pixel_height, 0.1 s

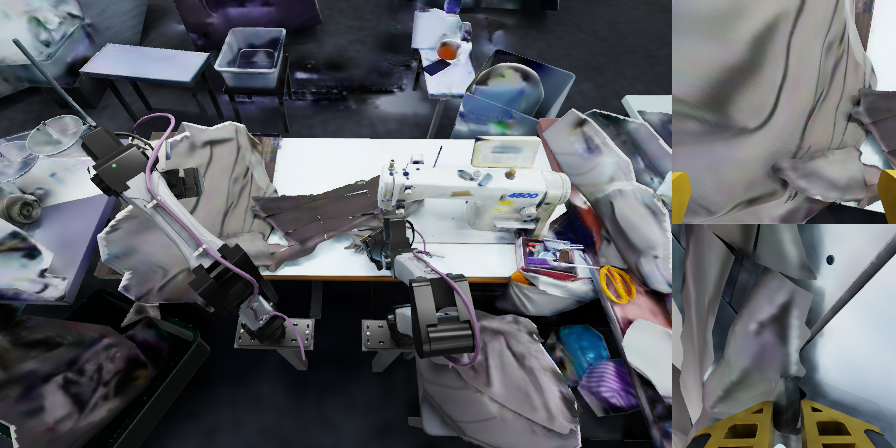R 77 908 435, -38 76 52, 42 65 -64, 9. L -384 623 449, -9 84 53, 98 -1 18, 93. Camera 934, -1 87 49, 100 2 0

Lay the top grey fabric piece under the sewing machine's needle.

R378246034506497502491 L174188312
